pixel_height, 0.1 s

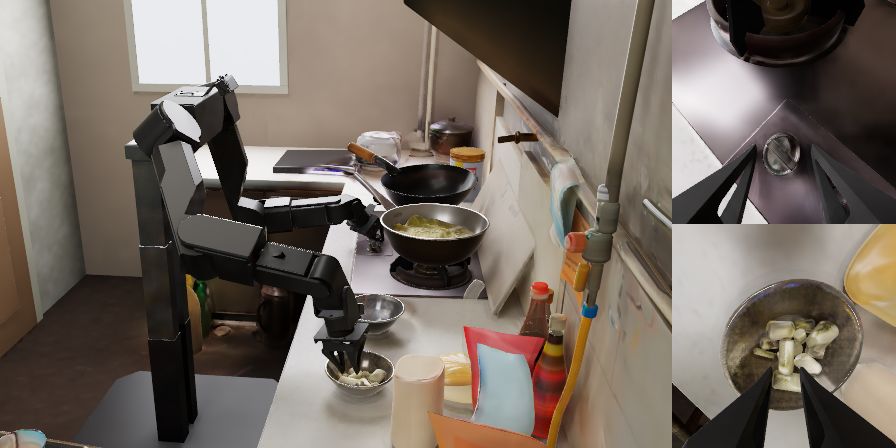R 28 782 1267, 20 98 0, 90 -18 -39, 30. L 125 812 2111, 50 77 41, 63 1 -78, 61. Camera 830, 0 34 94, 100 0 0

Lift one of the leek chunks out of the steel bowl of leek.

R351371037500499500499 L375236018500500500501
